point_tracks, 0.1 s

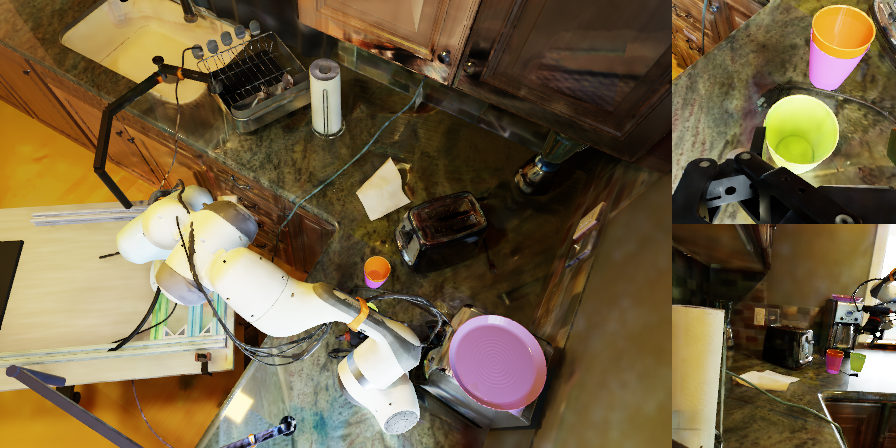R 98 259 1145, -8 -37 93, 99 -10 4, 88. Camera 1281, 2 -45 -89
0: (380.5, 350.3, 1.034)
1: (352.6, 323.8, 1.142)
2: (392.7, 319.3, 1.147)

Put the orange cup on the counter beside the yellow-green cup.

0: (381.6, 304.8, 1.048)
1: (353.6, 299.4, 1.162)
2: (391.7, 290.1, 1.172)
